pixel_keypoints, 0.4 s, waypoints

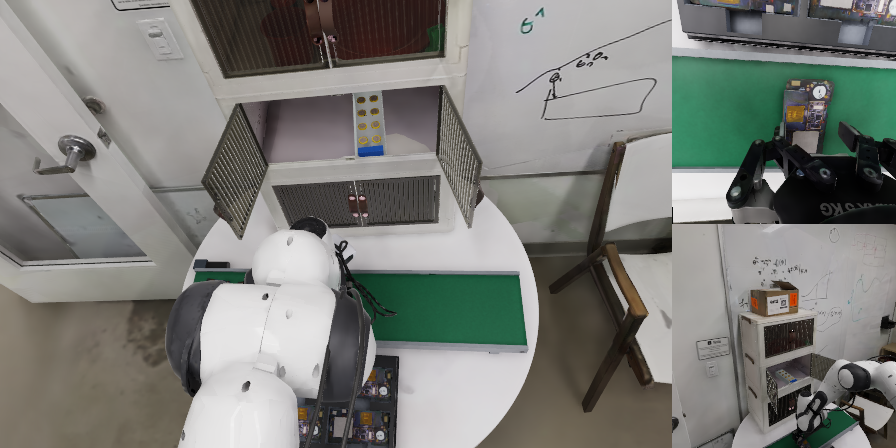R -24 187 1192, 10 52 85, -99 4 9, 74. Camera 1166, -15 -52 -84

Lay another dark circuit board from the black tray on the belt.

R474653432496659457456693427
